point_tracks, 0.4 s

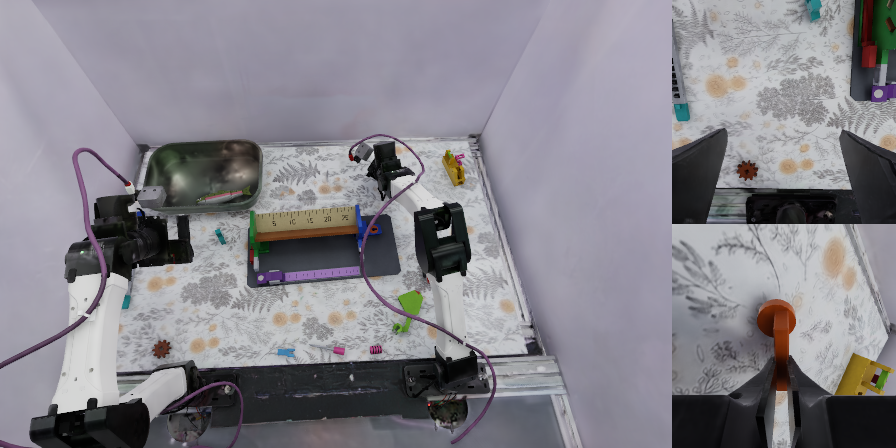R 184 -159 1146, 7 -31 95, 55 -78 -30, 10. L -372 62 807, -3 -10 99, 100 -6 2, 93. Camera 966, 1 -48 -88
0: (397.6, 181.0, 1.032)
1: (391.5, 177.5, 1.150)
2: (397.2, 169.7, 1.142)
10: (141.5, 262.9, 0.688)
11: (194.3, 250.3, 0.808)
12: (143.0, 253.3, 0.806)

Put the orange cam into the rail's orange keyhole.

0: (398.7, 176.3, 1.014)
1: (393.1, 170.6, 1.129)
2: (397.0, 165.3, 1.123)
10: (141.6, 263.0, 0.688)
11: (194.5, 250.3, 0.808)
12: (142.8, 253.4, 0.806)
